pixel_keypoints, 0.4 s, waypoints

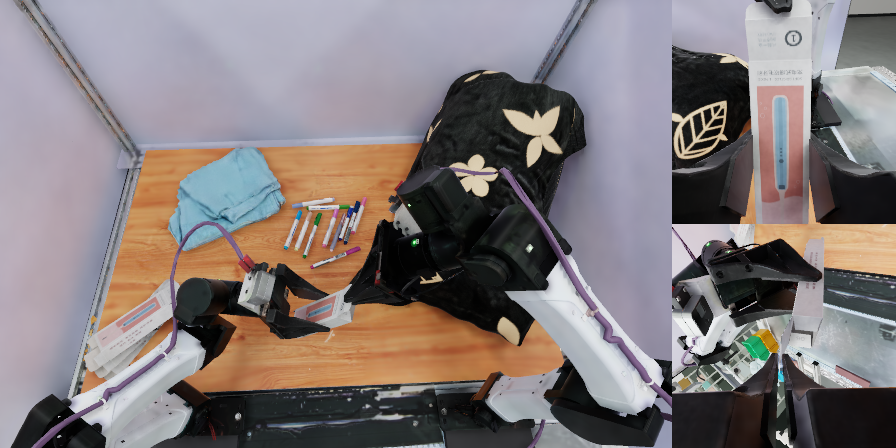R 27 103 551, -69 29 66, 71 46 54, 3. L -18 152 636, 98 5 -18, -14 86 -50, 48. Camera 902, 1 -49 -87

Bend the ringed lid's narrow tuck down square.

R591584514513598495520605493 L424623500487657504493608496
